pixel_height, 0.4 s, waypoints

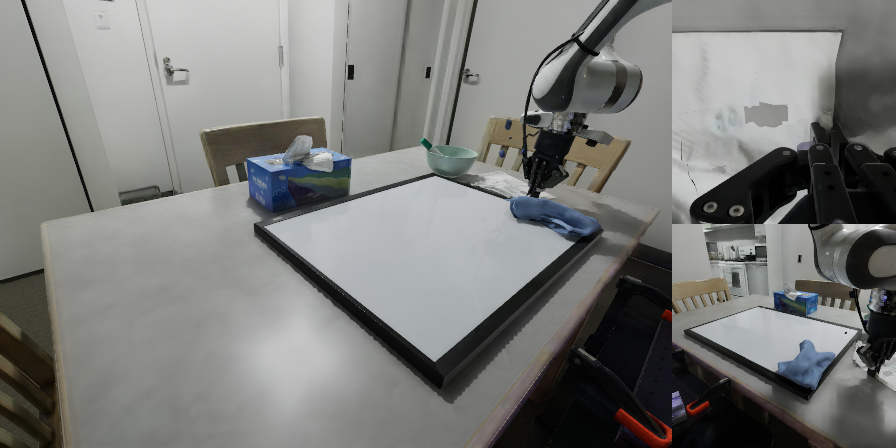R 533 301 795, -1 100 4, 20 4 -98, 9. Camera 315, 2 46 89, 100 -4 0

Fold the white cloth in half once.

R538178059500500500491
